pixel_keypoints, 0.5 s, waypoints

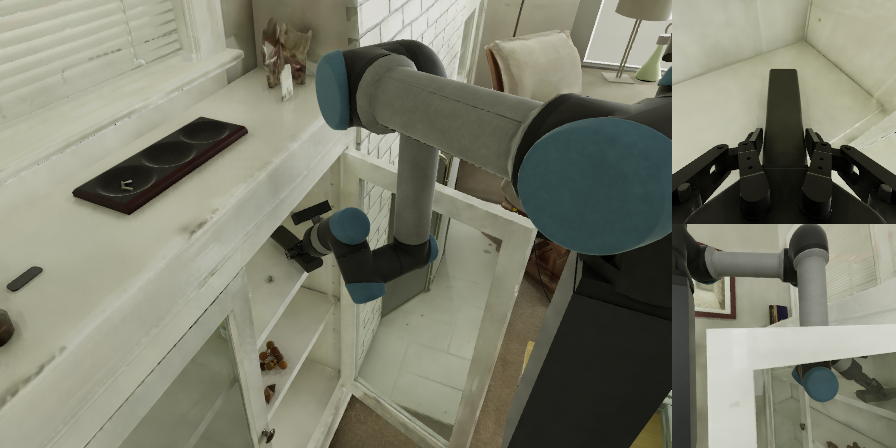R -89 65 1181, -42 22 88, 81 -35 47, 48. Camera 1101, 0 -80 -59

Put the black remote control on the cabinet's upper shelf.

R467517534445533538454527522
